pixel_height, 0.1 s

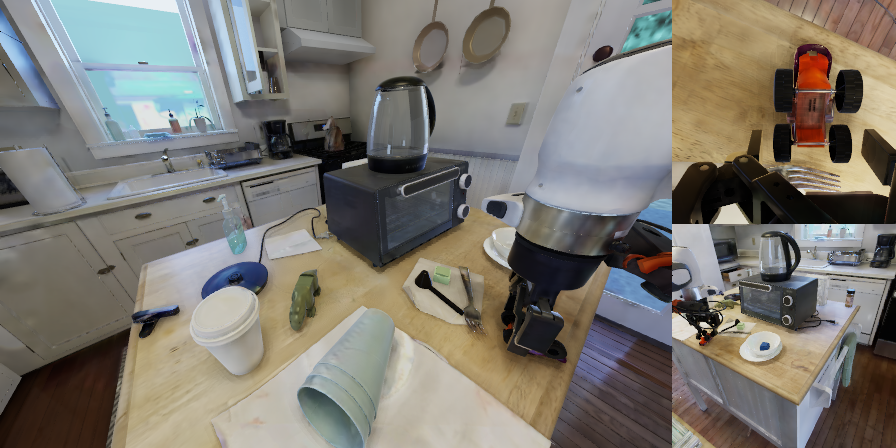R 257 317 215, 0 100 0, -52 0 -85, 75. Camera 351, -3 47 88, 100 7 0

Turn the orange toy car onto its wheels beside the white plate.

R513328033500500500460
